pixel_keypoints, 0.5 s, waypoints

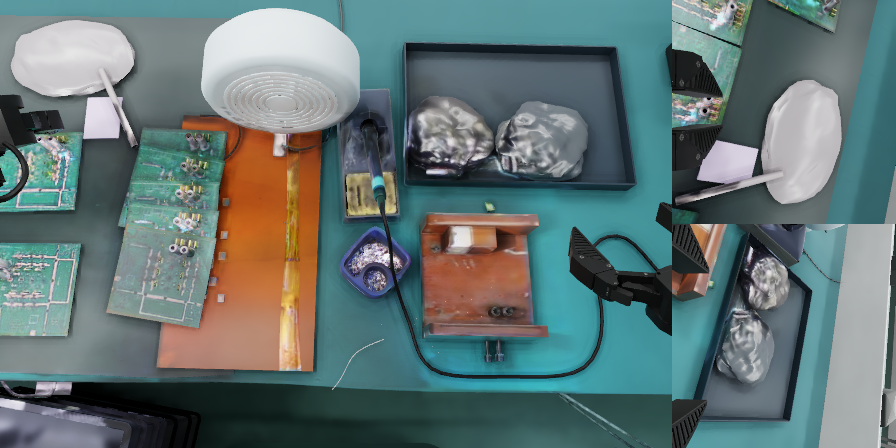R 329 -10 665, -23 -57 79, 96 -26 9, 108. L -405 -130 743, -16 -18 97, 96 -27 11, 26. Camera 753, 1 -28 -96

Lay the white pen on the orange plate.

L255303574288299561255320559
